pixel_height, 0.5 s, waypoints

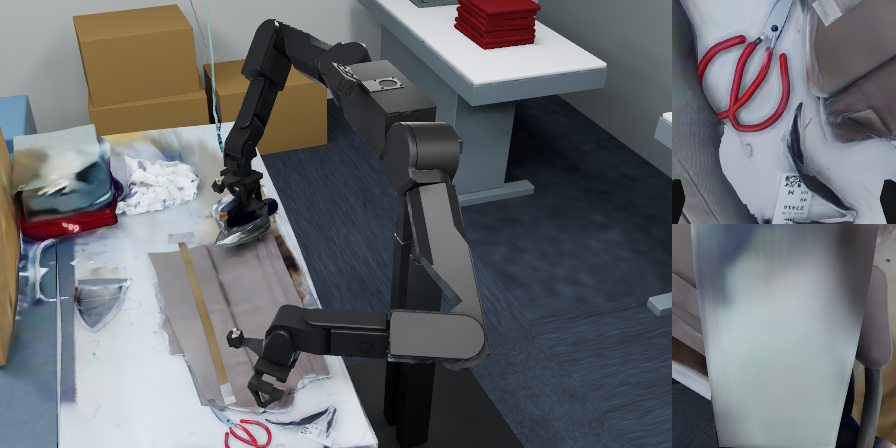R -256 1081 1692, -1 100 -2, -82 0 57, 26. L -130 1083 1018, -23 97 7, 26 -1 97, 99. Base. Camera 1219, 0 56 83, 100 0 0

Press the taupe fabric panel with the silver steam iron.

R238181134501516499474 B500500501
